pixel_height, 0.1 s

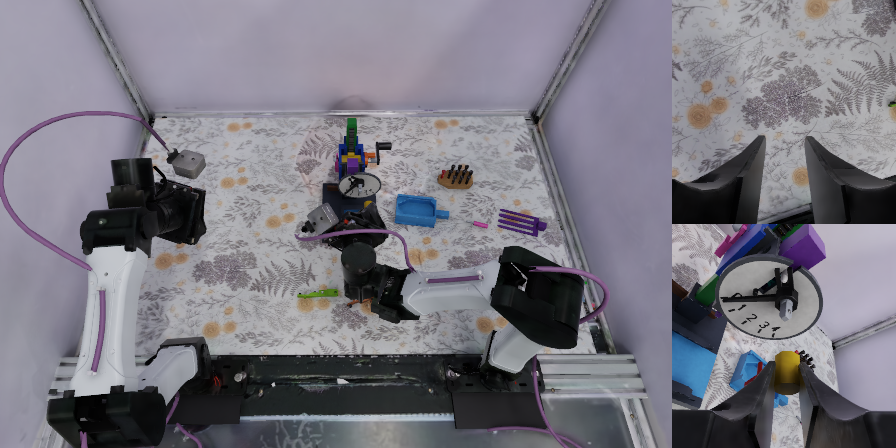R 61 749 481, -4 2 100, 63 -77 4, 18. L -275 722 430, 22 74 63, 95 0 -32, 30. Camera 958, 0 86 51, 100 0 0

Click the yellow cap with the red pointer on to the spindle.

R359208221505504511487 L195224236500500500499
